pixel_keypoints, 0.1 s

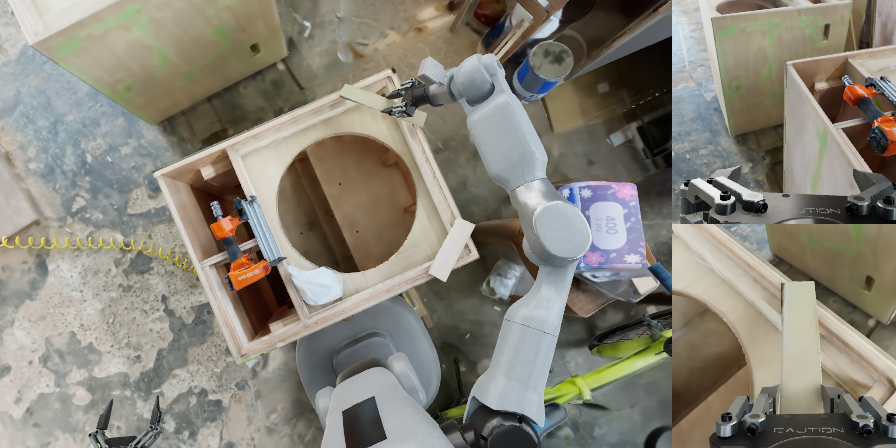R 136 -325 1021, -53 -10 84, 33 -94 10, 39. L -447 386 835, -7 -78 62, 100 -8 1, 101. Camera 1807, 0 -5 -100

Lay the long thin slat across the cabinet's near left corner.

R571325484538343486540333483
